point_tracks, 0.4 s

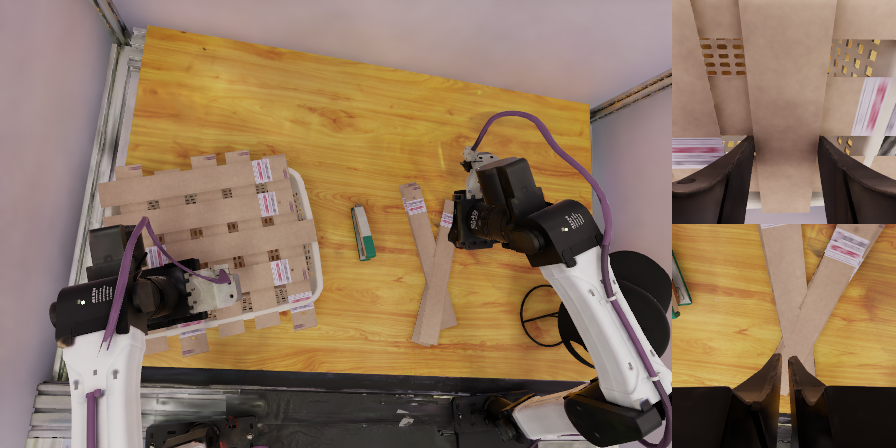R 226 20 728, -20 -10 98, 98 -8 19, 5. L -285 122 659, 7 9 99, 21 97 -11, 43. Camera 827, 19 -13 -97
0: (493.4, 243.7, 0.610)
1: (449.5, 234.9, 0.725)
2: (461.4, 233.8, 0.730)
10: (126.6, 302.8, 0.540)
11: (172.5, 313.4, 0.655)
12: (166.6, 277.0, 0.662)

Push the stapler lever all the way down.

0: (493.4, 243.7, 0.611)
1: (449.5, 234.9, 0.725)
2: (461.4, 233.9, 0.730)
10: (122.7, 305.7, 0.519)
11: (168.6, 303.2, 0.638)
12: (166.6, 291.2, 0.640)
